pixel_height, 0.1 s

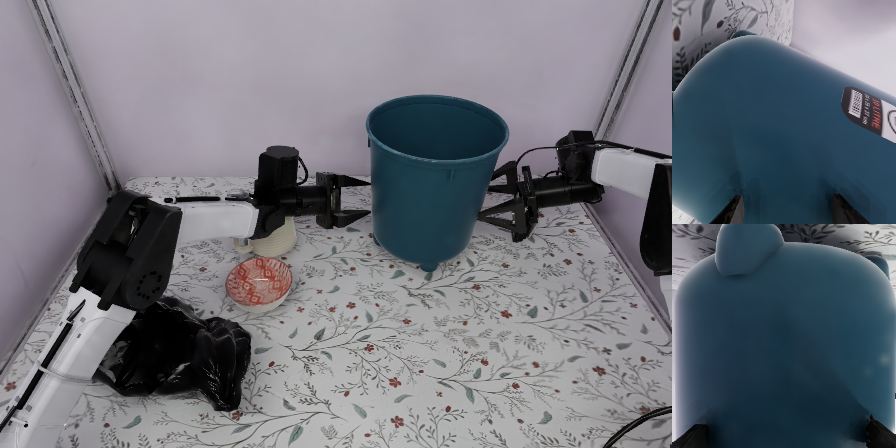R 278 527 696, -93 31 19, -20 2 -98, 94. L 48 530 710, 93 19 30, 2 -88 48, 52. Camera 651, -1 64 77, 100 1 0

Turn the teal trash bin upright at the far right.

R474209115493495503500 L373204117501503499499
